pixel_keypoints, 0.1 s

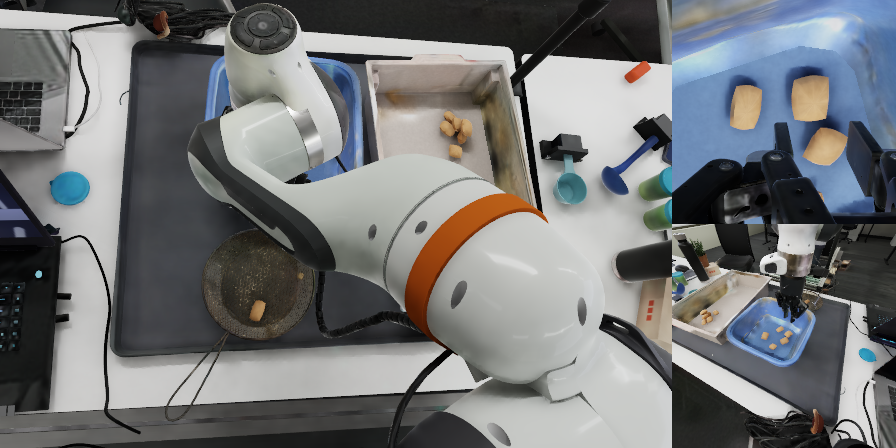R -130 -133 787, -17 22 96, -93 -36 -8, 34. Camera 855, 16 -23 -96

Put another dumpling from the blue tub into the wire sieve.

R423345534437396528411383530
